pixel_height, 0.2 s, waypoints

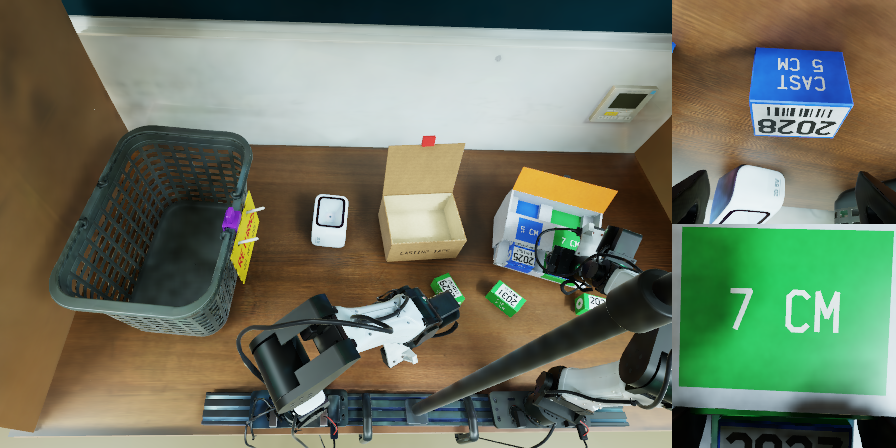R 597 852 443, 16 80 57, 96 1 -27, 77. L 107 850 307, -28 84 46, -85 0 -52, 75. Camera 940, 3 84 54, 100 -4 0

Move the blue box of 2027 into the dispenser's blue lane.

R567260093502499500494 L369313090500500500501
